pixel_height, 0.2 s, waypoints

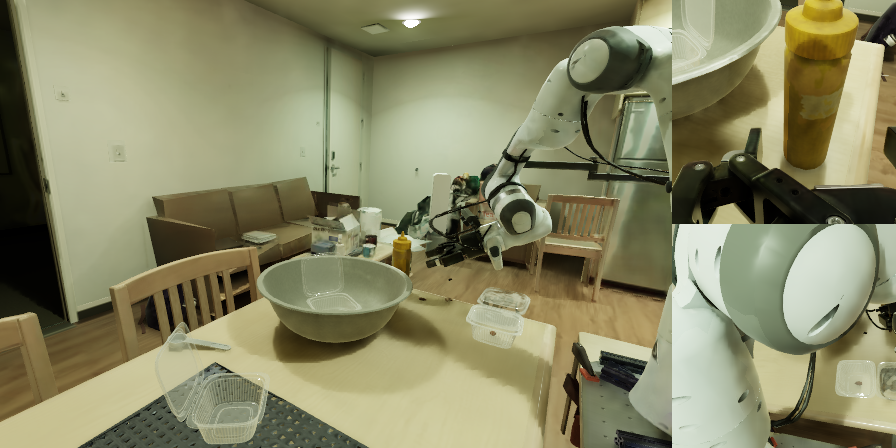R 281 339 985, -88 42 21, 23 0 97, 88. Camera 463, 0 23 97, 100 -2 0

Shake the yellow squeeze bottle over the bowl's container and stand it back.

R414263109500500500501
